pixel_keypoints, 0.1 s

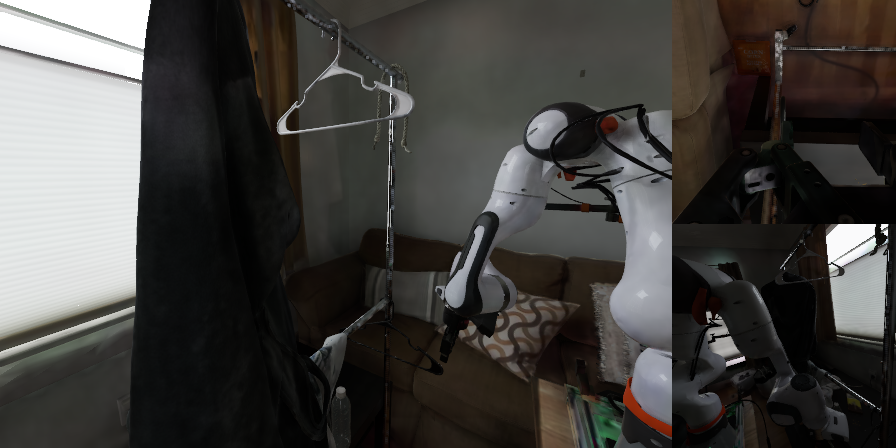R 348 410 849, -11 96 27, -59 16 -80, 54. Camera 854, -1 -99 -17

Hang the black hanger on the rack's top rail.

R617646525610683528604704520
